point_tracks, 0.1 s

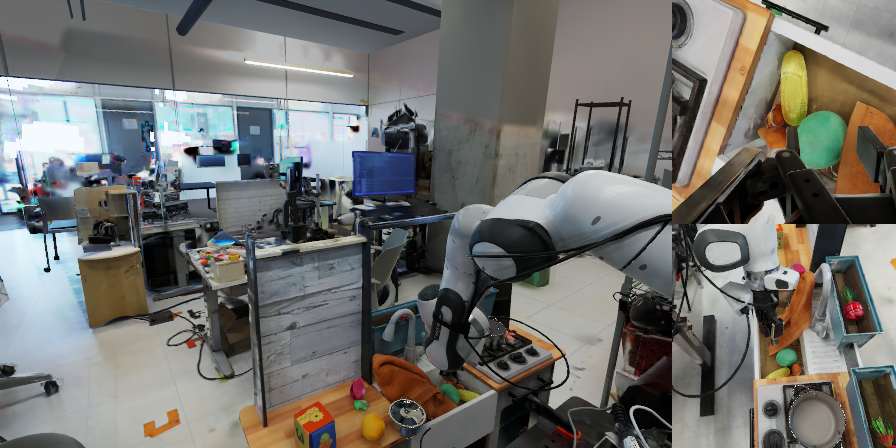R 373 459 1026, 38 82 43, -52 57 -64, 45. Camera 886, 0 -97 -22
0: (449.1, 348.3, 0.975)
1: (461.2, 365.3, 1.047)
2: (455.1, 383.6, 1.006)

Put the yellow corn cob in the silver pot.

0: (451.5, 347.3, 0.976)
1: (462.7, 362.8, 1.052)
2: (457.1, 381.2, 1.012)
